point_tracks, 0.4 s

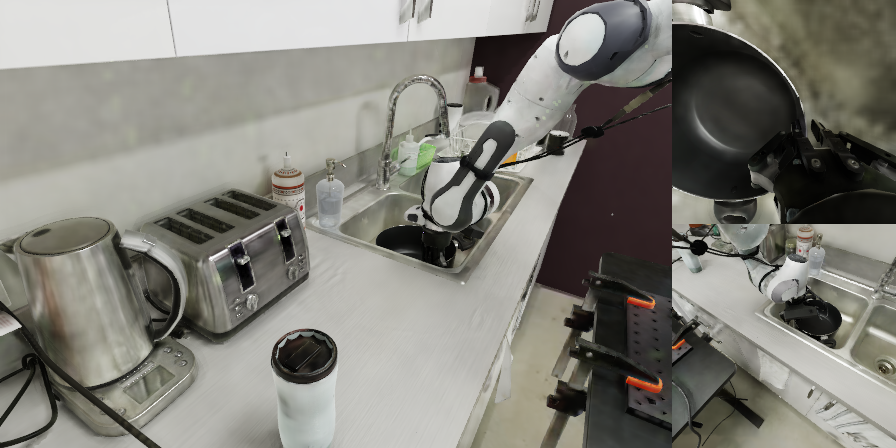R 264 150 1086, 0 90 44, 19 44 -88, 26. Camera 526, 2 -89 -46
0: (435.6, 240.0, 1.033)
1: (427.4, 273.3, 1.107)
2: (434.1, 282.4, 1.066)

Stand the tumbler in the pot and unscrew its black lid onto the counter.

0: (435.8, 237.6, 1.036)
1: (426.7, 270.0, 1.113)
2: (433.8, 280.2, 1.069)
